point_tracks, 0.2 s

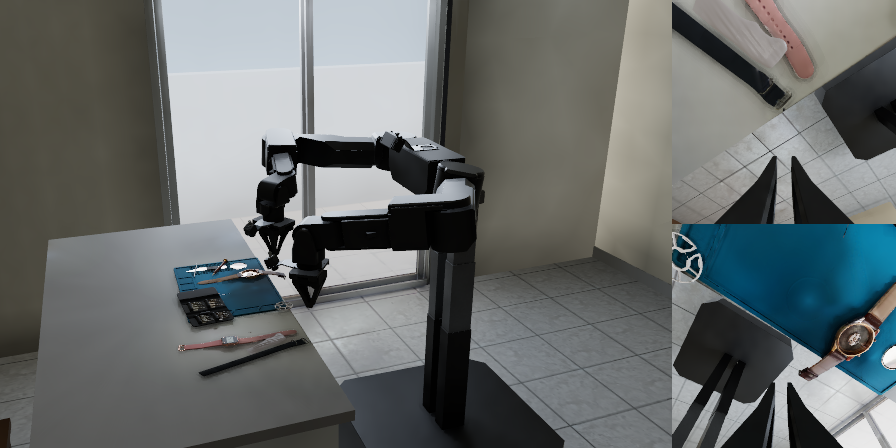R -166 73 1845, 1 94 34, -81 -20 56, 9. L -59 178 1554, 1 94 34, 28 -33 90, 11. Base. Camera 805, 0 -94 -34
0: (273.2, 209.0, 1.804)
1: (278.9, 251.9, 1.837)
2: (270.8, 249.5, 1.853)
10: (309.2, 253.3, 1.513)
11: (312.3, 298.8, 1.568)
12: (308.1, 304.6, 1.540)
base: (0.000, 0.000, 0.000)

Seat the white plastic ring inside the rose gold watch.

0: (273.2, 208.9, 1.804)
1: (279.1, 251.8, 1.837)
2: (270.8, 249.4, 1.854)
10: (309.2, 253.3, 1.512)
11: (312.4, 298.8, 1.567)
12: (308.2, 304.6, 1.540)
base: (0.010, 0.000, 0.000)
